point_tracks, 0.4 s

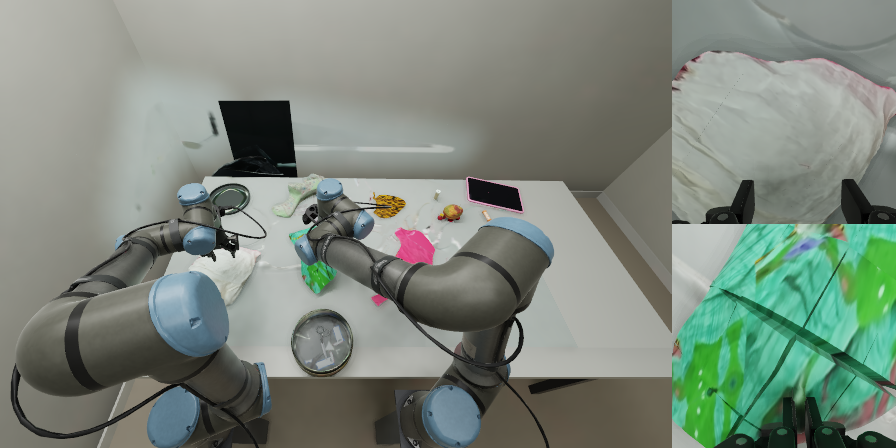R -22 97 1042, -2 62 78, 63 -60 49, 9. L -396 115 1006, -2 62 79, 97 -18 17, 60. Camera 976, 2 -62 -79
0: (330.2, 230.7, 0.948)
1: (327.5, 253.0, 1.035)
2: (332.6, 247.9, 1.049)
10: (213.3, 236.6, 0.911)
11: (235.7, 254.1, 1.013)
12: (212.3, 258.7, 0.999)

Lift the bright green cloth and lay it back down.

0: (330.0, 229.5, 0.944)
1: (328.1, 251.1, 1.033)
2: (331.7, 247.6, 1.043)
10: (213.3, 236.7, 0.912)
11: (235.7, 254.2, 1.013)
12: (212.4, 258.7, 0.999)
